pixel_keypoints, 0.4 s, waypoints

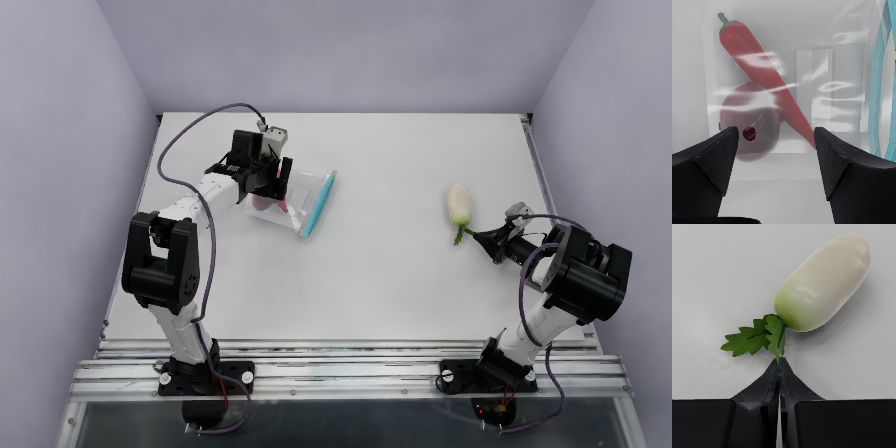R 356 29 1050, -65 -51 56, 75 -57 35, 1. L -161 -96 1055, 23 -18 96, 94 27 -18, 65. Camera 967, 0 -50 -86

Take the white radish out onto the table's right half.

R685555503640518503644513501 L416450500451449501422438499
